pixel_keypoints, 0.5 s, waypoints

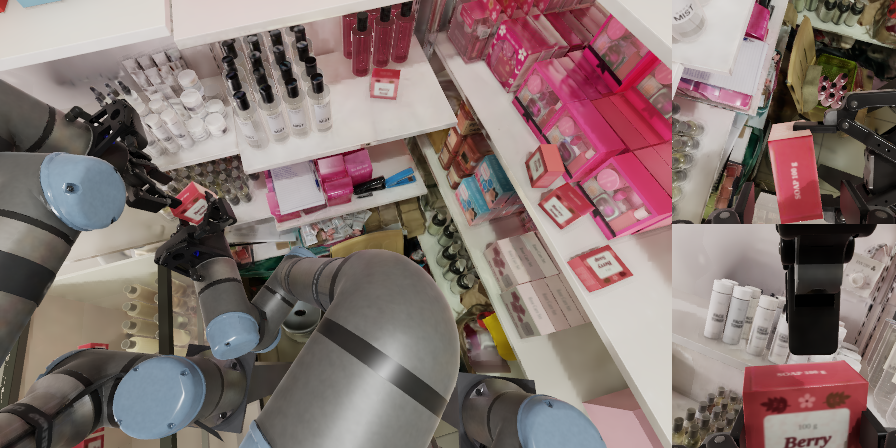R -296 -40 647, -44 -73 52, 81 -58 -12, 70. L -318 -63 592, 33 28 90, 48 77 -41, 61. Camera 937, -5 -41 -91

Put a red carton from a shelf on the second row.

R374537500353482497370461504 L305430595359476594353454564
